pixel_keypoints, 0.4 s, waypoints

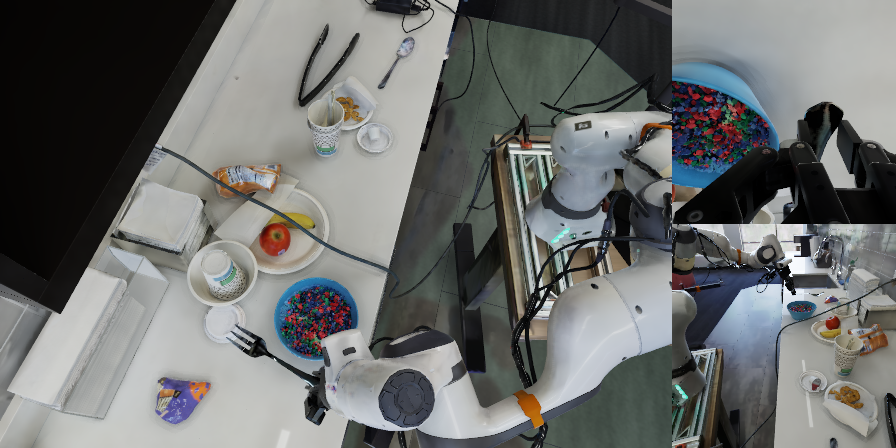R -39 296 882, -37 24 90, -46 79 -40, 26. Camera 1027, -1 -45 -90

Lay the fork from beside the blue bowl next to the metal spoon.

R542609494522610494516621507
